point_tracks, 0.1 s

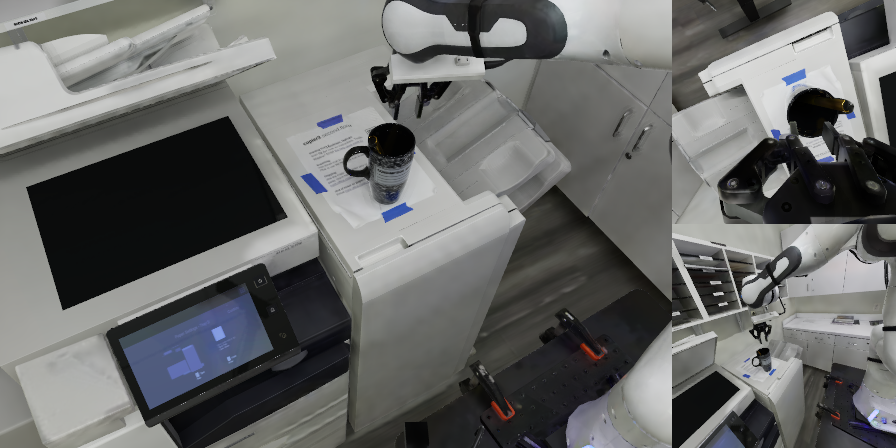R 122 -195 1047, -2 59 81, -99 7 -8, 36. Camera 955, 0 -58 -82
0: (416.0, 53.9, 0.951)
1: (423.0, 109.9, 1.050)
2: (390.9, 111.8, 1.045)

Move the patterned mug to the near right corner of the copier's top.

0: (422.3, 55.0, 0.952)
1: (430.4, 109.9, 1.051)
2: (398.4, 112.2, 1.048)
